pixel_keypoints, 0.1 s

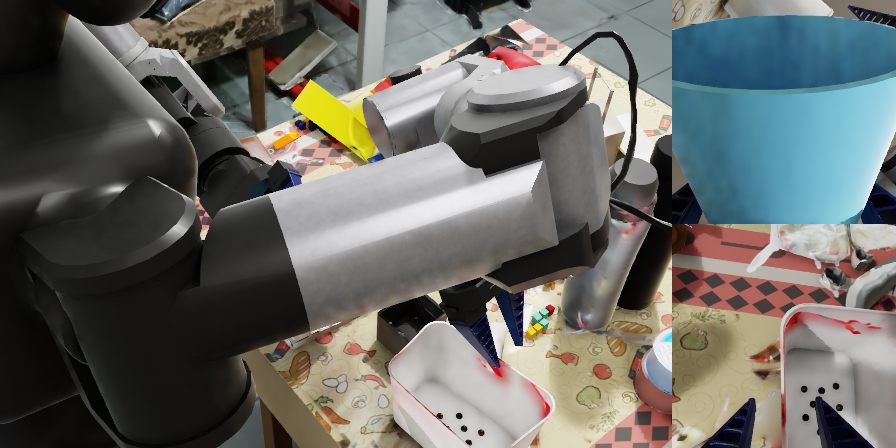R 185 136 908, 37 88 28, -70 47 -54, 40. L -58 37 994, 58 65 -49, 60 -75 -27, 87. Camera 875, 0 -70 -71

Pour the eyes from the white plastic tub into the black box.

R633564516683685513653726517 L397449496471500496429588501
